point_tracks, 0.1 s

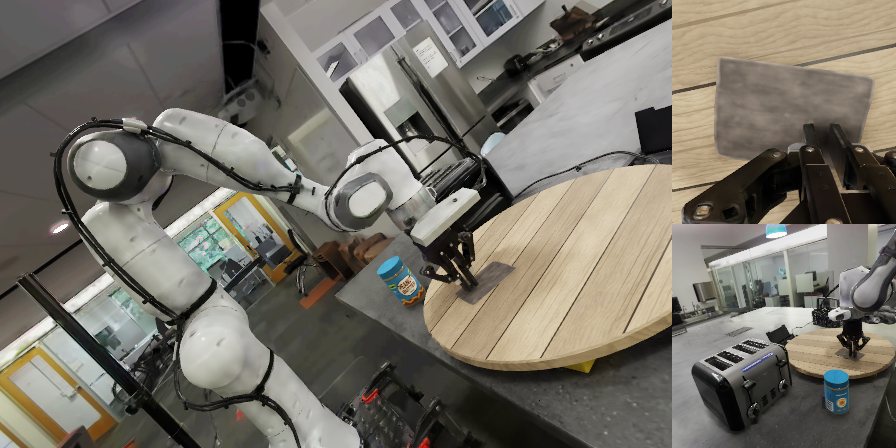R 268 119 703, 63 77 10, -76 63 -16, 15. Camera 432, -62 -77 -15
0: (433.1, 237.1, 0.691)
1: (474.8, 277.1, 0.706)
2: (462.7, 288.7, 0.701)

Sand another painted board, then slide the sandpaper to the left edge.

0: (427.5, 247.4, 0.679)
1: (469.0, 289.8, 0.692)
2: (456.3, 300.9, 0.687)
